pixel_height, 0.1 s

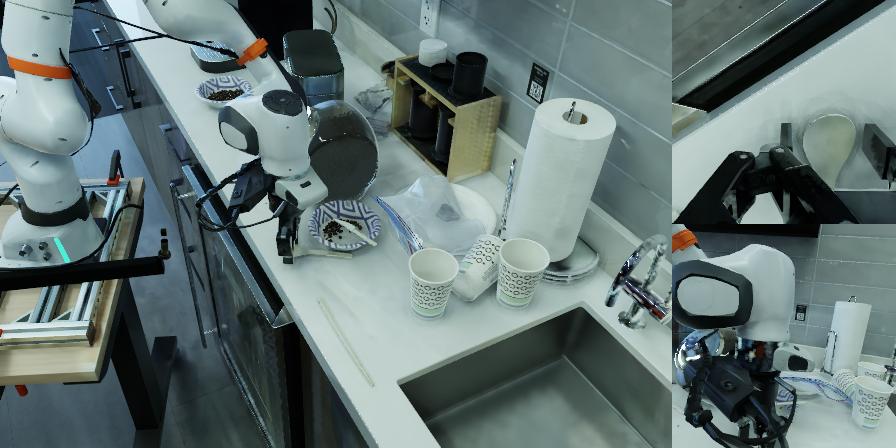R -88 909 974, 0 100 0, 11 0 99, 56. Camera 921, 0 65 76, 100 0 0

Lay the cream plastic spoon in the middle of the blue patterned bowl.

R291249014501500500499
